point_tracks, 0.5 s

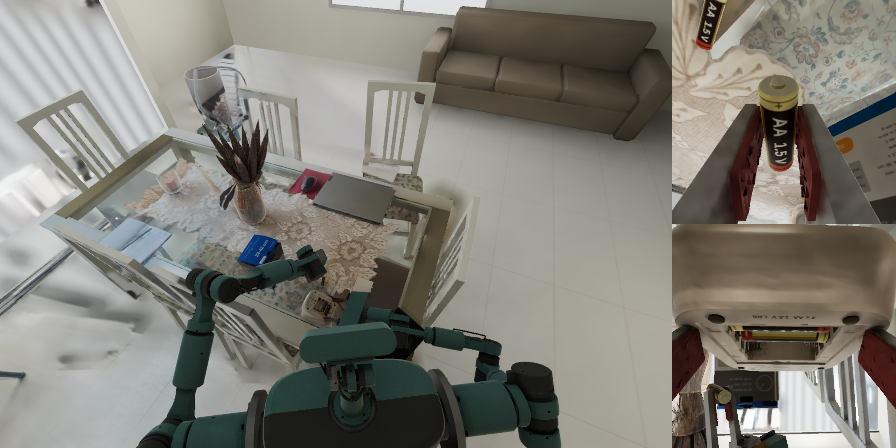R -16 321 1143, -82 5 57, -37 72 -59, 71. L -119 188 1176, -9 37 92, -89 38 -24, 14. Camera 1130, -3 -65 -76
0: (359.2, 312.9, 1.075)
1: (336.2, 298.8, 1.170)
2: (327.1, 320.2, 1.117)
10: (305.0, 264.7, 1.065)
11: (301.2, 274.3, 1.172)
12: (309.2, 270.6, 1.180)

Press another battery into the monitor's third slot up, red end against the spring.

10: (307.9, 267.1, 1.064)
11: (305.5, 278.6, 1.167)
12: (308.9, 274.7, 1.175)
